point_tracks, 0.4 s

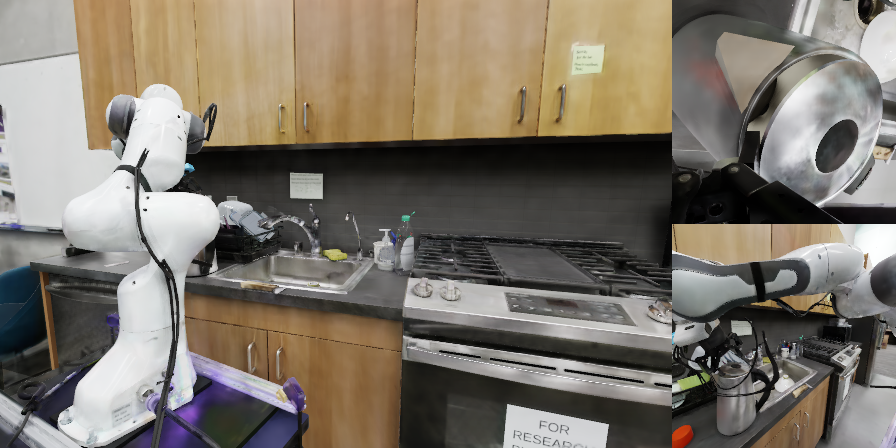R -556 -53 1252, 48 87 12, 88 -47 -8, 89. Camera 501, 0 -99 -14
0: (174.6, 182.4, 1.237)
1: (179.5, 216.8, 1.257)
2: (203.4, 203.3, 1.247)

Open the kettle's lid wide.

0: (177.0, 170.6, 1.220)
1: (182.1, 205.6, 1.239)
2: (206.6, 191.8, 1.233)
